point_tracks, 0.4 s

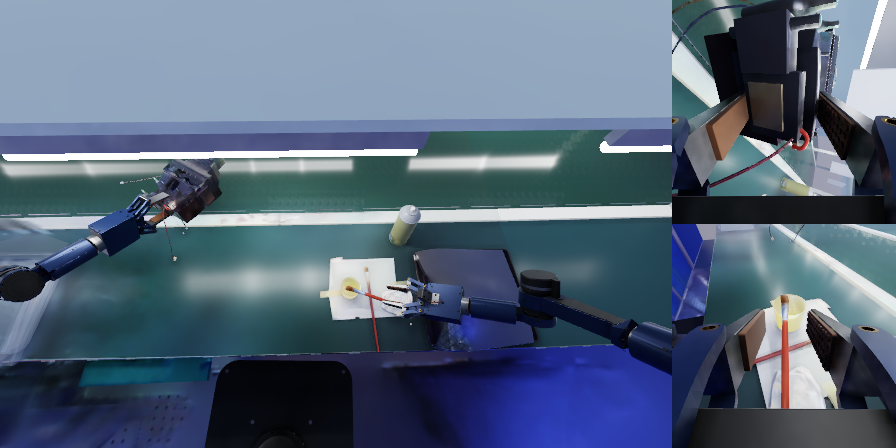R 147 193 764, -85 -1 53, 29 -84 46, 36. L -479 -53 789, 40 -53 75, 26 -72 -65, 56. Base. Camera 875, 3 -47 -88
0: (435.9, 301.7, 0.700)
1: (388.0, 305.0, 0.751)
2: (392.1, 285.3, 0.776)
10: (124.0, 228.0, 0.700)
11: (163.4, 194.4, 0.765)
12: (166.9, 215.0, 0.814)
base: (0.000, 0.000, 0.000)

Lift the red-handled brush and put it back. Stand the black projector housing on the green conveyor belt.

0: (435.9, 301.8, 0.700)
1: (387.9, 305.3, 0.751)
2: (392.2, 285.1, 0.777)
10: (116.3, 200.6, 0.716)
11: (150.5, 173.9, 0.799)
12: (153.1, 184.2, 0.821)
